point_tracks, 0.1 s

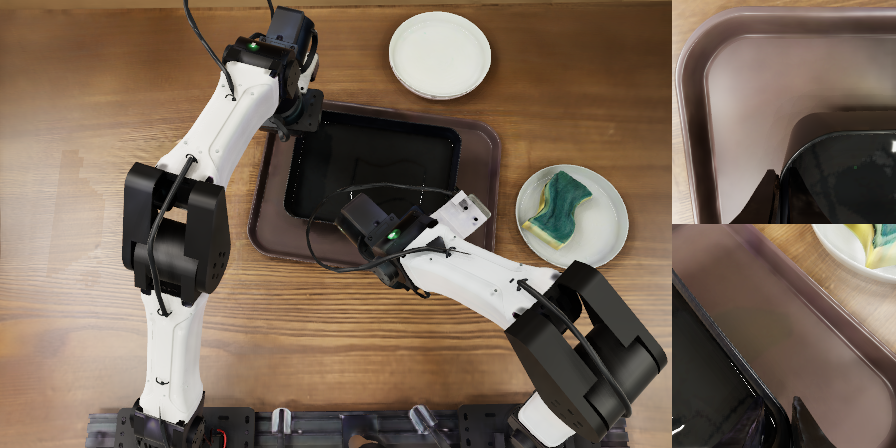R 171 9 877, 51 -24 82, 64 75 -18, 13. L -61 -162 922, 13 12 99, 98 14 -14, 5. Camera 904, 0 -31 -95
0: (415.5, 250.9, 0.778)
1: (438.9, 221.5, 0.880)
2: (453.4, 237.7, 0.874)
10: (282.5, 100.1, 0.804)
11: (306.1, 125.4, 0.920)
12: (291.4, 123.7, 0.924)

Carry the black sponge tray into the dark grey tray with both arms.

0: (419.1, 255.6, 0.792)
1: (445.3, 231.3, 0.893)
2: (453.7, 241.0, 0.889)
10: (289.5, 108.5, 0.832)
11: (310.4, 134.5, 0.948)
12: (298.9, 133.0, 0.951)
